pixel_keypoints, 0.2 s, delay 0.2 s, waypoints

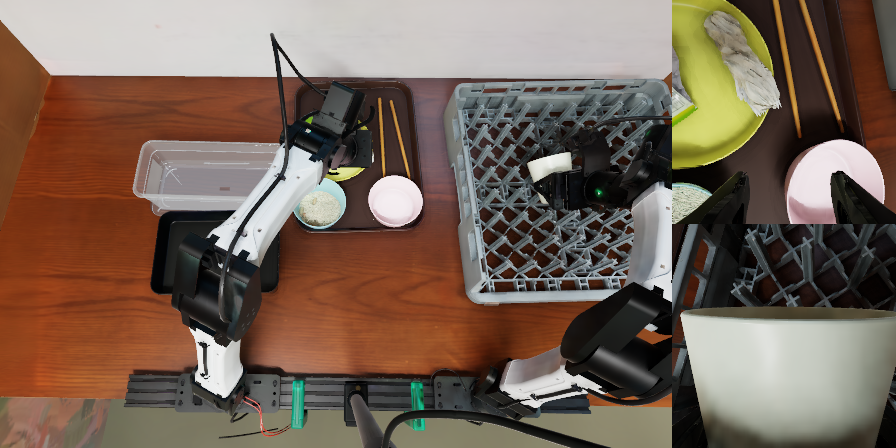R 418 -77 796, -25 -17 95, 95 -20 22, 66. L 45 -147 833, 36 -14 92, 93 4 -35, 38. Camera 903, -1 -34 -94

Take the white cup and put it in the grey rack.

R804430503739430513760427499 L515399541538392547507397535
